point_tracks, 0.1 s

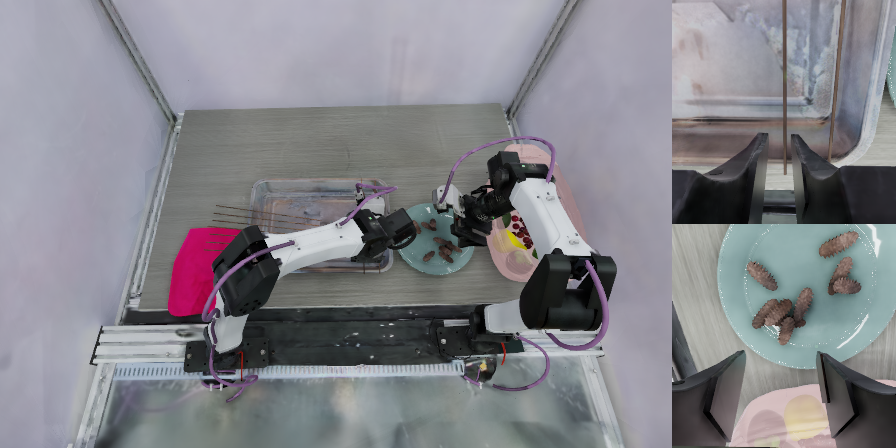R 306 20 909, -46 37 81, 12 -88 47, 60. L 69 74 941, -2 -1 100, 100 3 2, 17. Camera 941, -1 -47 -88
0: (499.8, 213.1, 0.812)
1: (460.7, 246.9, 0.890)
2: (459.3, 218.1, 0.928)
10: (368.2, 257.9, 0.822)
11: (370.4, 253.3, 0.942)
12: (355.9, 252.9, 0.941)

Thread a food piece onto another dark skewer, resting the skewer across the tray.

0: (487.1, 209.8, 0.825)
1: (453.5, 244.9, 0.907)
2: (450.5, 216.2, 0.943)
10: (353.2, 248.1, 0.804)
11: (361.0, 246.1, 0.923)
12: (345.9, 243.9, 0.925)
